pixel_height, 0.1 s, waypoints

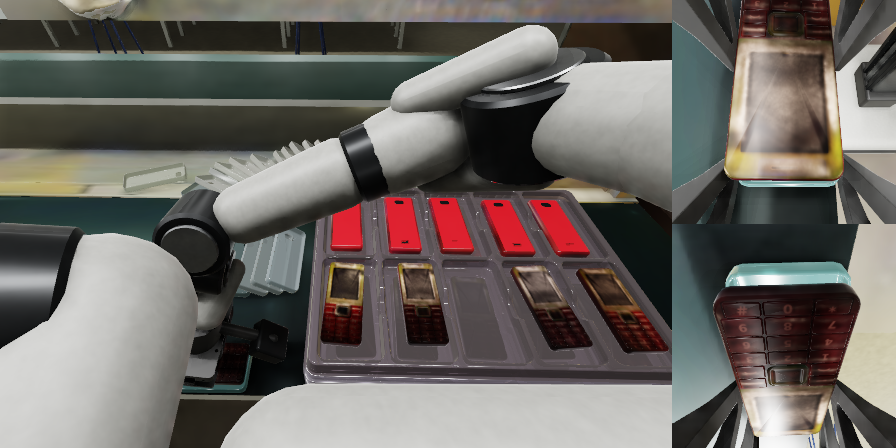R -191 462 185, -27 96 0, -2 0 -100, 55. L -256 488 184, 71 71 0, -1 1 -100, 60. Base. Camera 501, 0 72 70, 100 0 0

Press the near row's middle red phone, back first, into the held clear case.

R198362033500500500489 L158368013499499499490 B500500500
